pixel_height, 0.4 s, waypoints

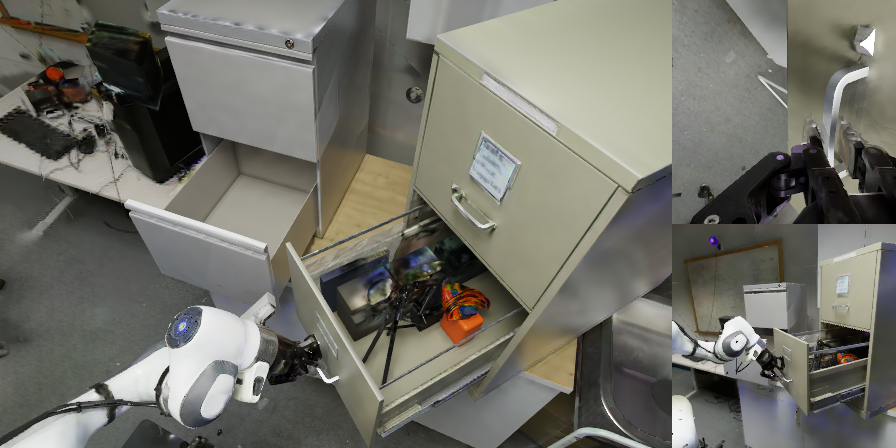R -45 889 355, 55 82 14, 72 -56 41, 11. Camera 1113, 0 77 64, 100 0 0

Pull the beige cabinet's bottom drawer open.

R300376226496502502489
